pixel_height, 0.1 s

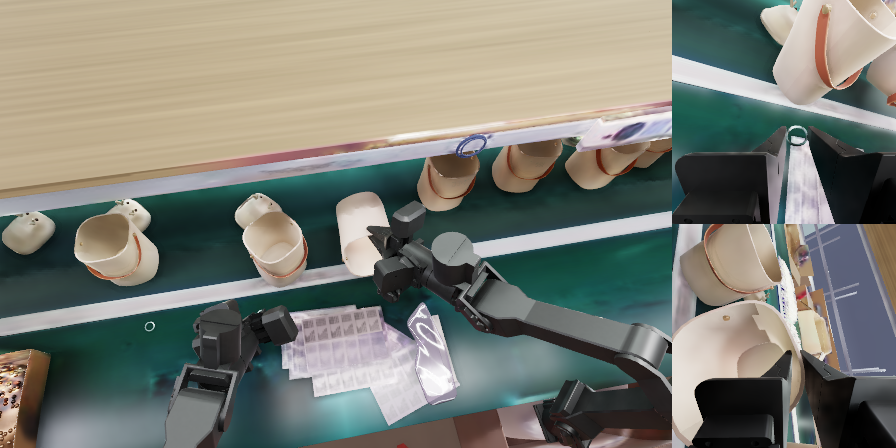R 68 641 323, -68 29 67, 3 -91 41, 6. L -150 739 193, 13 68 72, 90 -38 20, 17. Camera 822, 0 88 47, 100 0 0

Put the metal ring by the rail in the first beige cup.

R373233181500500500494 L259321084501492491495
